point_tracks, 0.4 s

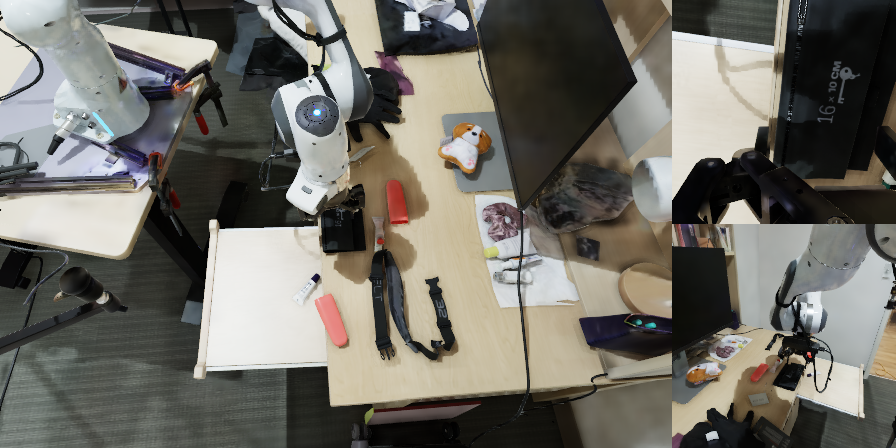R -5 -13 969, 7 45 89, 98 -19 2, 76. Camera 919, 0 -45 -89
0: (329.2, 190.4, 0.863)
1: (312.7, 222.4, 0.968)
2: (354.5, 214.2, 0.970)

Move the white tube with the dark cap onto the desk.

0: (304.2, 200.1, 0.842)
1: (298.6, 242.9, 0.935)
2: (333.1, 216.5, 0.955)
